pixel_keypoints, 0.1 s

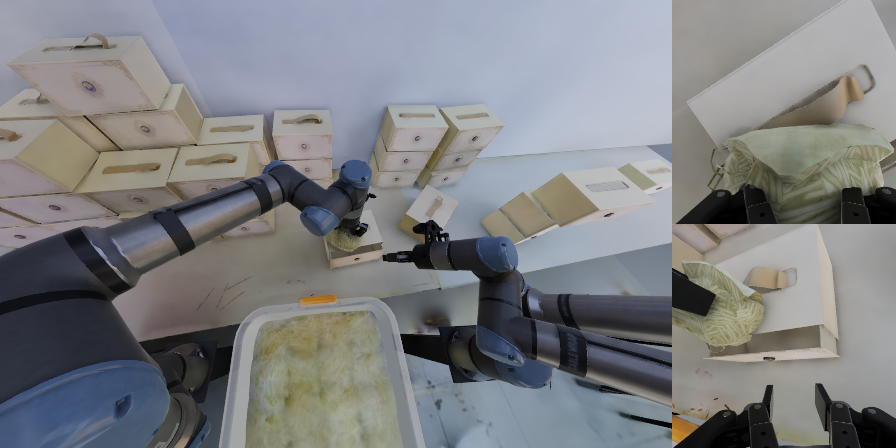R 187 117 653, -53 18 83, 85 8 52, 42. L 33 37 698, -4 50 87, 95 29 -12, 50. Camera 785, 4 -49 -87

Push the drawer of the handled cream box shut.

R585548500546550496561550504 L512487511513513514505511504
